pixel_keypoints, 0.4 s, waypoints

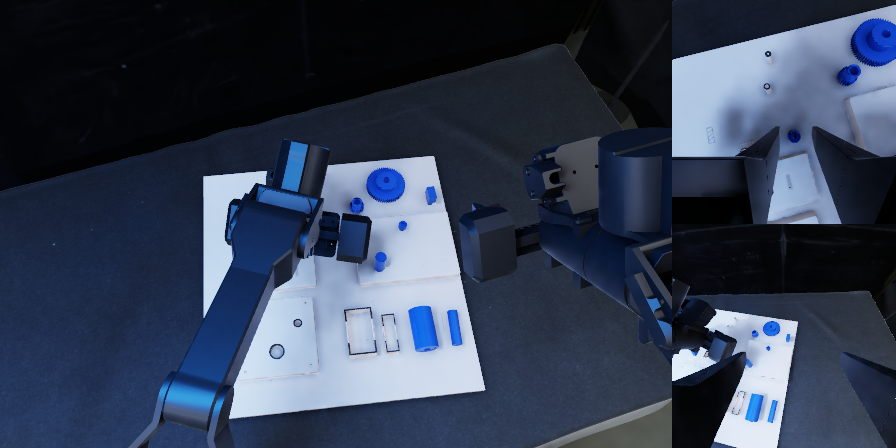R 188 -23 573, -23 -34 91, 96 -25 14, 86. L -44 9 799, 7 -1 100, 99 13 -6, 29. Camera 771, 0 -44 -90

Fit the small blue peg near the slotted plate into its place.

R757532500633486499730446501 L459520532488525527453517527
